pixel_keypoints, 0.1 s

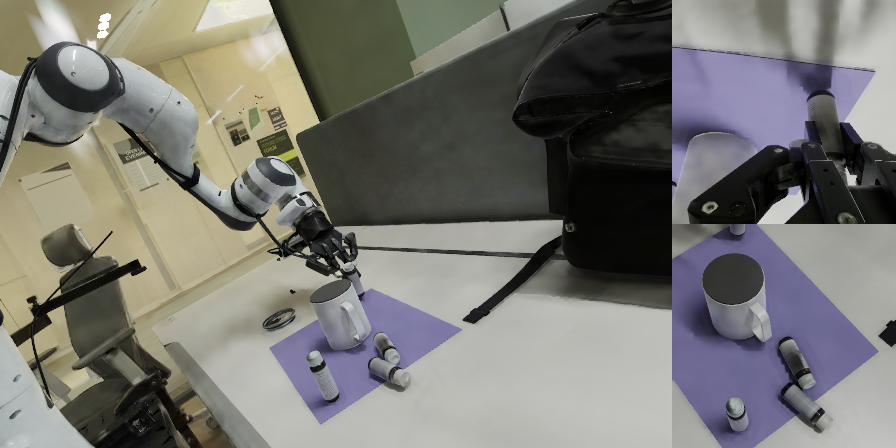R 34 115 937, 58 75 -32, 79 -44 43, 22. Camera 364, -38 -90 -20

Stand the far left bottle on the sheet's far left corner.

R486522501515585501522579491
